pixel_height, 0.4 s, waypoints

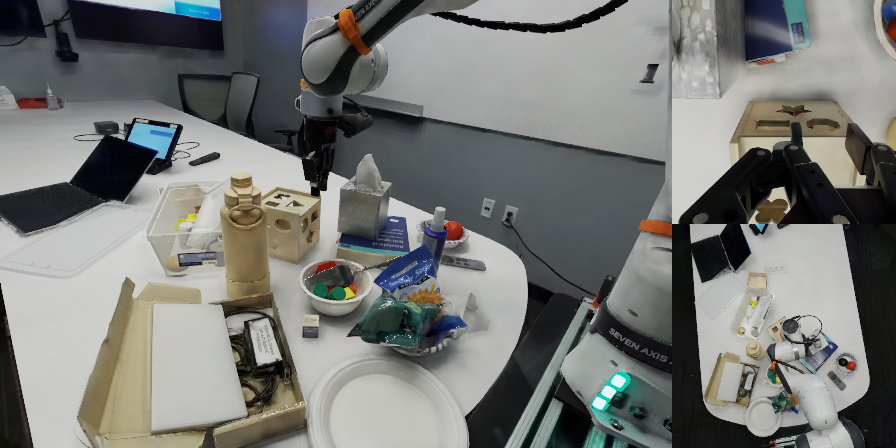R -23 280 756, 1 100 0, -36 0 -93, 38. Camera 471, 3 44 90, 100 -6 0

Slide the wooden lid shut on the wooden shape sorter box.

R326170241500498502548
